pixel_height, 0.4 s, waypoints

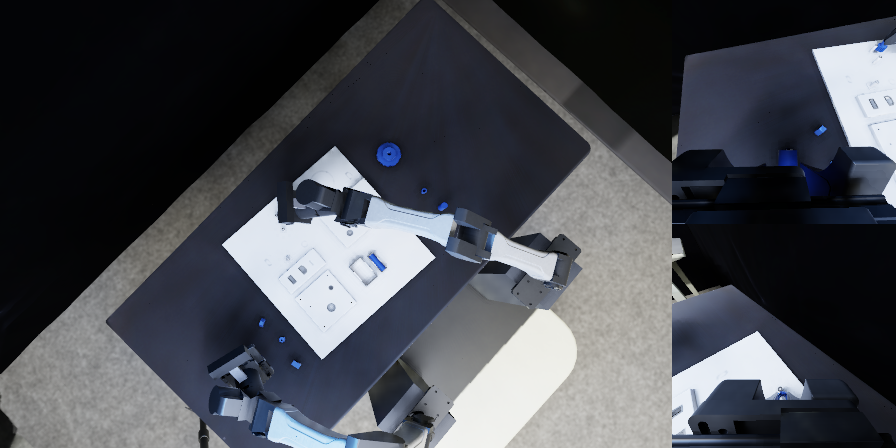R -130 1385 145, -84 55 -5, -5 2 100, 12. L -211 1387 -221, -33 77 54, 85 0 52, 52. Camera 1428, 0 100 8, 100 0 0

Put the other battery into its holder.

R279214059501499504488 L252360027499499497501
